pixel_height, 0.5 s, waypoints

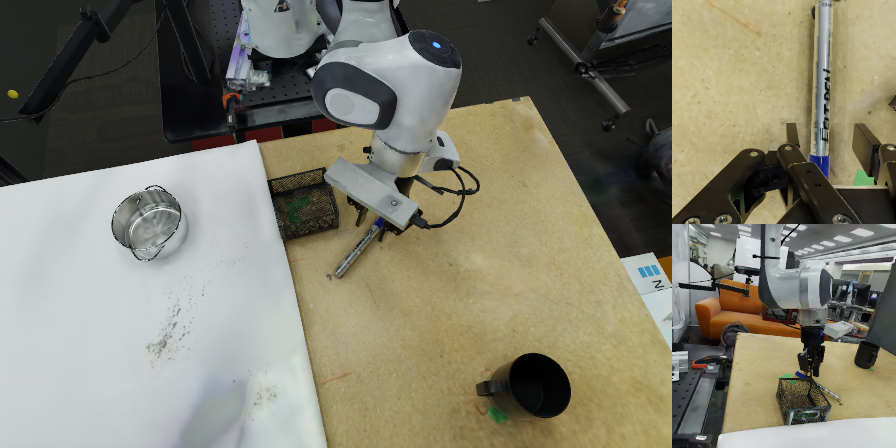R 60 686 340, -16 97 -20, -79 0 61, 45. Camera 717, 0 89 45, 100 1 0

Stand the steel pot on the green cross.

R372232015500499500459
